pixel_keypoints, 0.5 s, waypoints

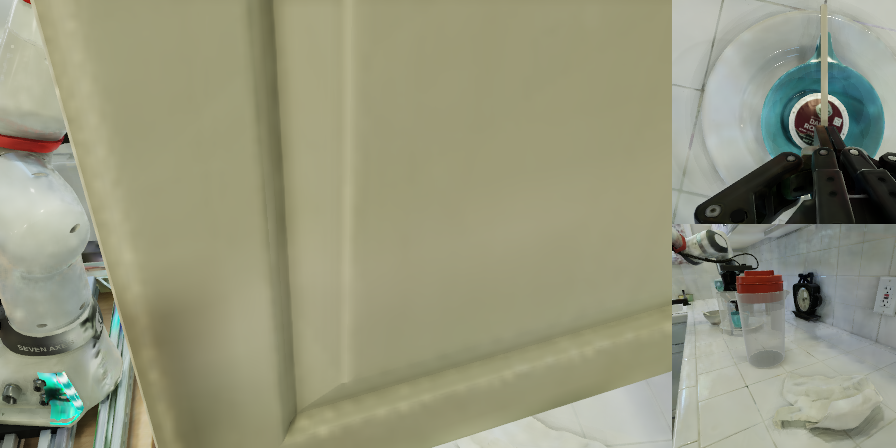R 134 -161 1311, 9 93 36, -95 19 -24, 4. Camera 829, 0 -76 -65

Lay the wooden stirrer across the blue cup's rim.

R572260500581363500572365501
